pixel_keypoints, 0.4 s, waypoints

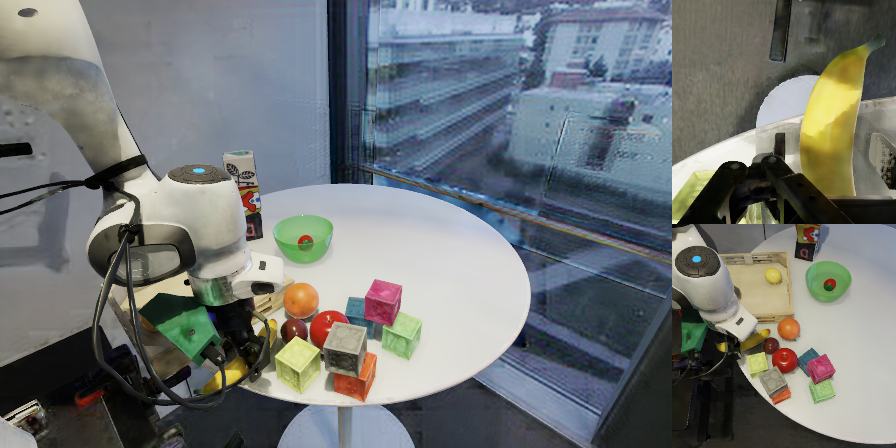R -158 240 588, 2 88 48, -78 -28 56, 64. Camera 510, -1 -88 -48

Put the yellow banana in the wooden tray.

R400632507418719529403702487
